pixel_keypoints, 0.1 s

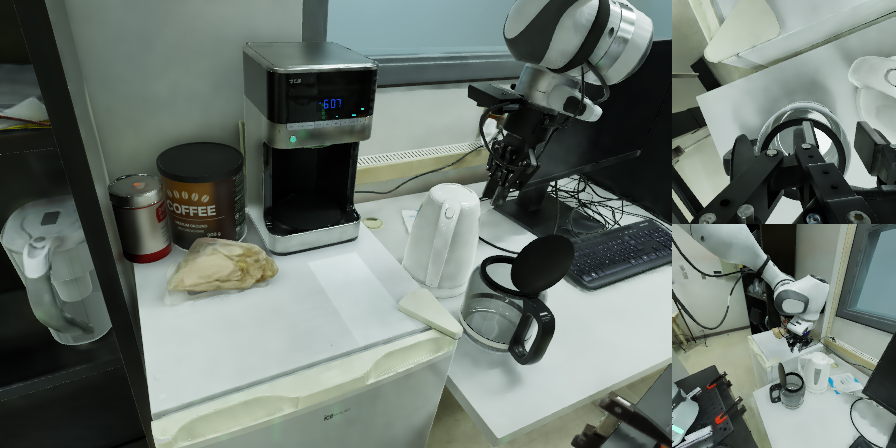R 280 -48 767, -27 87 42, -8 -45 89, 34. Camera 657, 7 -84 -54

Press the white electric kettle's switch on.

R668369540642467552634449542
